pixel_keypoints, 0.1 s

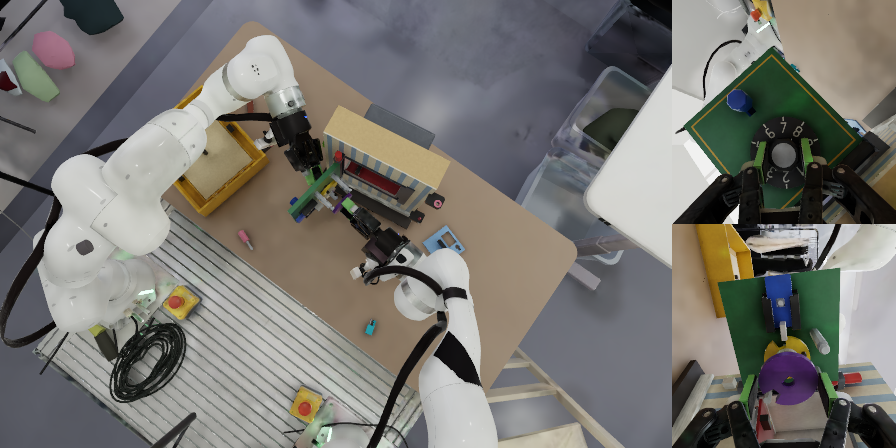R 21 -45 1094, -73 -68 9, 5 -19 -98, 63. L -52 -113 1103, 36 92 19, 42 -34 84, 33. Camera 1267, 0 -14 -99

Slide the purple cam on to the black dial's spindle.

R542519501506472484507467520 L461363500481430488477433512
